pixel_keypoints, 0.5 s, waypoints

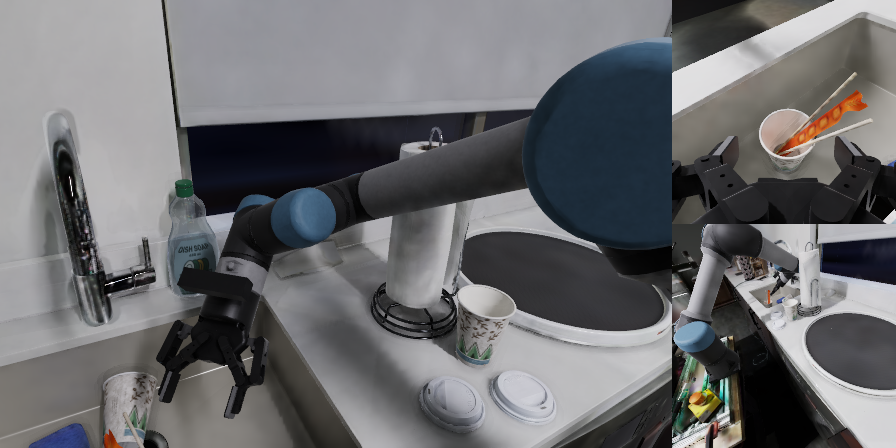R -179 234 522, -21 88 -43, -97 -13 20, 85. Camera 472, 5 -91 -41

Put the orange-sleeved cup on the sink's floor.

R394631500401779500325750501
